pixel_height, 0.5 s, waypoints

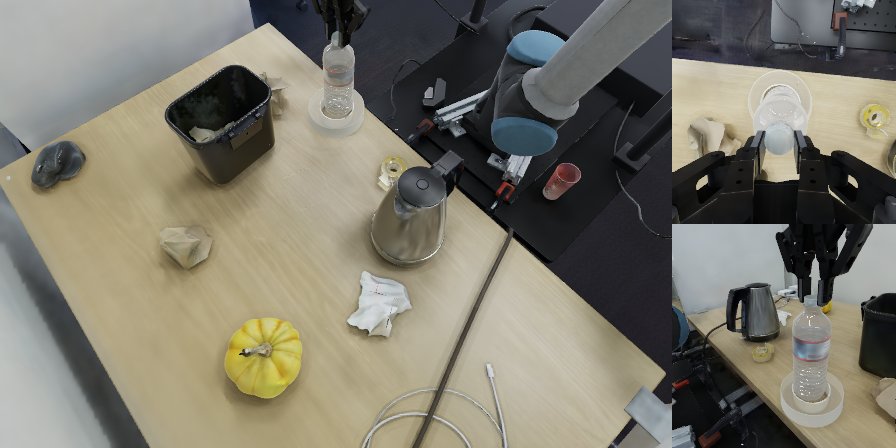R 3 554 679, 0 100 0, 72 0 -70, 25. Camera 780, 0 89 45, 100 0 0

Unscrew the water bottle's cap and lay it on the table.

R337036218500500500475
